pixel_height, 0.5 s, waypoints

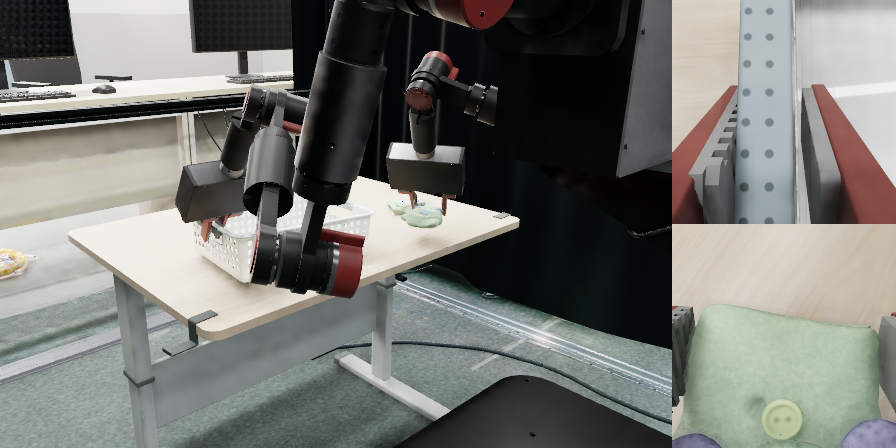R 191 359 1191, 17 82 54, 95 1 -31, 53. L -215 344 993, -34 81 48, 81 -1 59, 15. Camera 420, 0 32 95, 100 0 0

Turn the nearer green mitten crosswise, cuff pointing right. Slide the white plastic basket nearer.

R454212039500564499459 L242237074499491500485
